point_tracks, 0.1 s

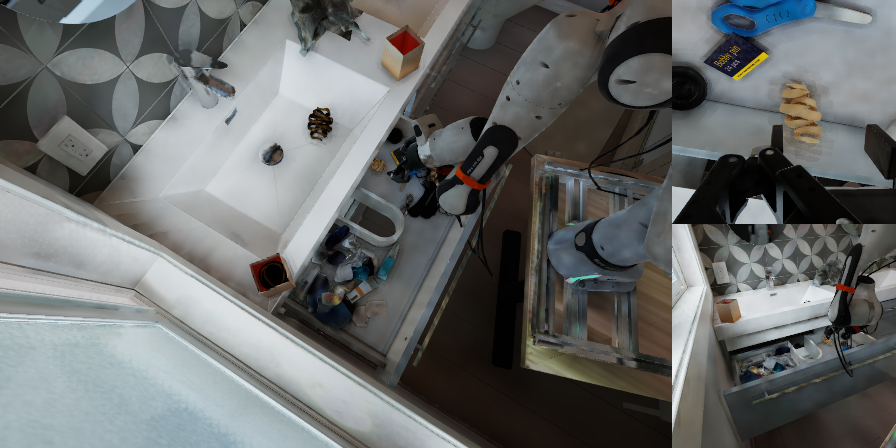R 174 -178 1020, -39 3 92, -35 92 -18, 64. Camera 751, -1 -30 -95
0: (418.5, 155.9, 0.910)
1: (398.6, 152.5, 1.028)
2: (389.6, 177.2, 1.013)

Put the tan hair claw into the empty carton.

0: (416.3, 155.8, 0.923)
1: (396.2, 151.5, 1.040)
2: (387.7, 176.2, 1.026)
